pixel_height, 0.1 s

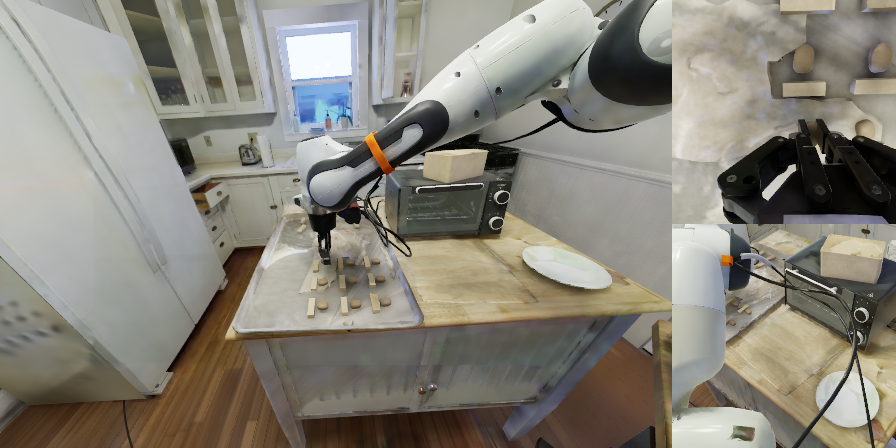R -53 388 509, 0 100 0, 2 0 -100, 14. Camera 428, -3 47 88, 100 7 0

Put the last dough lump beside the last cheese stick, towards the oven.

R327263021500499500486
